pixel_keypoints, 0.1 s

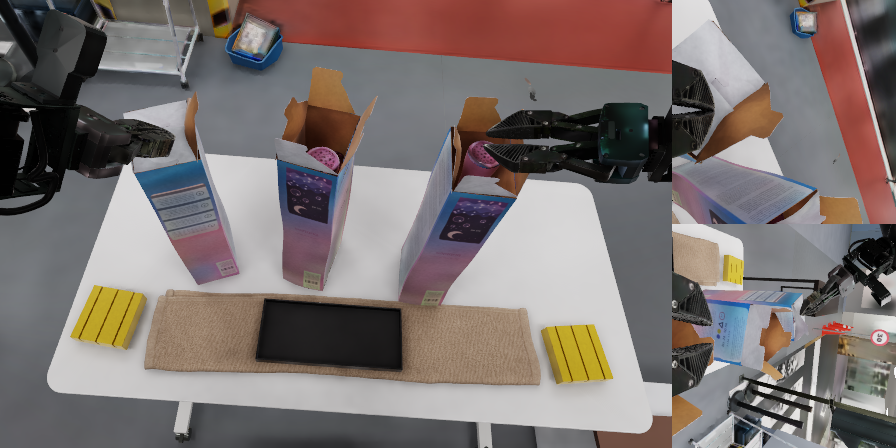R 204 -107 588, -93 -9 37, 24 -90 37, 17. L -240 -121 641, 29 -20 94, 87 47 -16, 0. Camera 937, 5 -50 -86

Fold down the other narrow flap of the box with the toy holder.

R761381500655397499658358501 L267382510338382508326373508
